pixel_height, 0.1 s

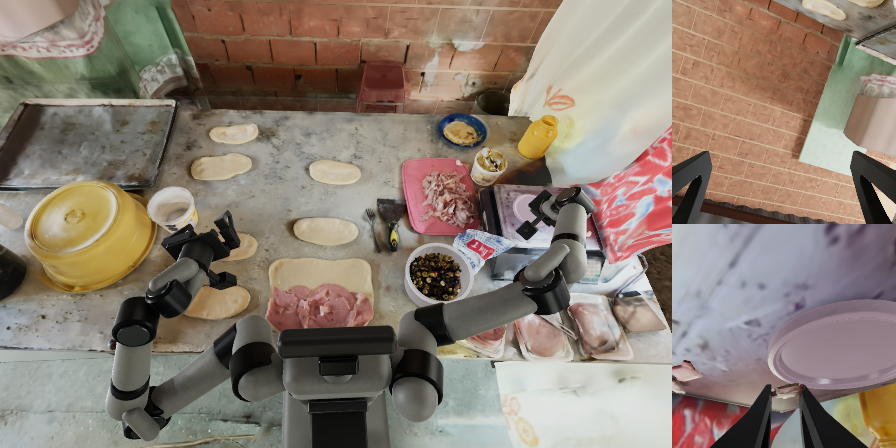R 646 941 594, 38 88 29, -60 0 80, 17. L -260 657 395, -4 34 94, -93 33 -16, 89. Camera 1102, 1 86 51, 100 -1 0

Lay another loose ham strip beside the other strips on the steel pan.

R556220162501501500497
